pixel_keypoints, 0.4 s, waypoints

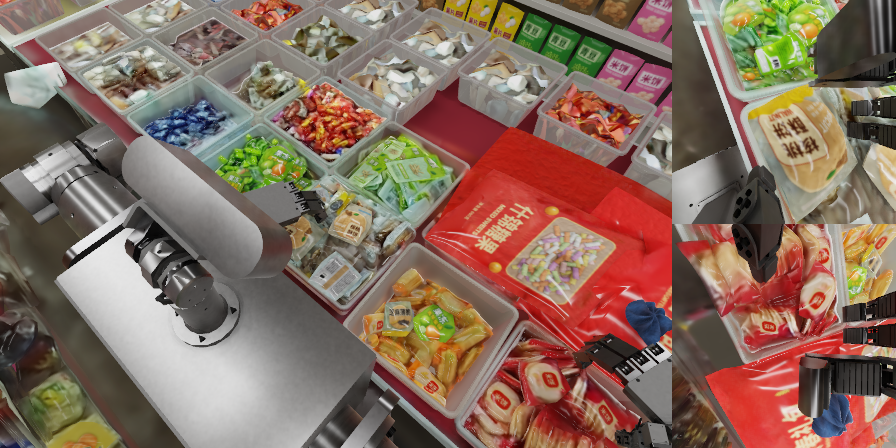R 491 306 705, -1 56 83, -8 83 -56, 102, tips -59 -38 150, -92 -154 147, -69 -175 144, -6 -90 65. L -114 16 1001, -6 59 80, 54 -65 53, 120, tips -61 51 146, -90 184 128, -69 212 123, -11 105 33. Camera 1009, 0 -54 -84

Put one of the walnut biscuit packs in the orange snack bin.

R822737501766706503788821499t500499500i501501500m500501500r500500500 L452467502471484504435542501t500500500i500500500r500500501
